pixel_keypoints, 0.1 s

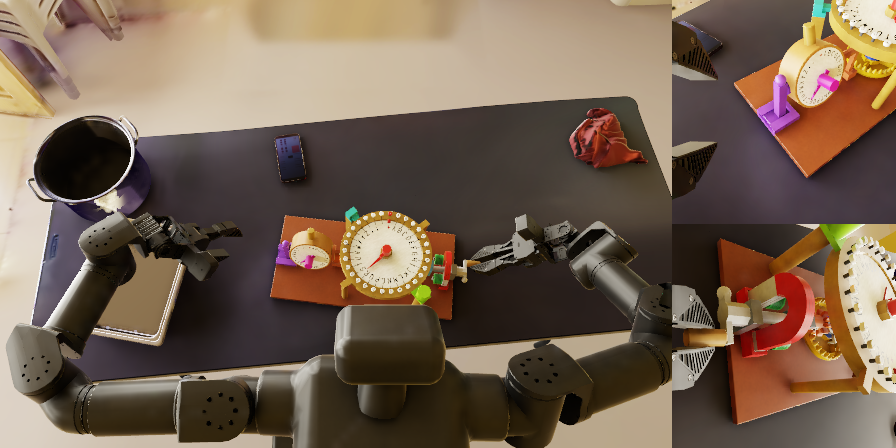R 379 109 1360, -71 33 63, 12 -81 57, 17. L -261 47 1256, 46 1 89, -56 78 28, 60. Camera 1351, -2 -39 -92

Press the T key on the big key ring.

R680546507639571508639558505 L360528499385546500403506498
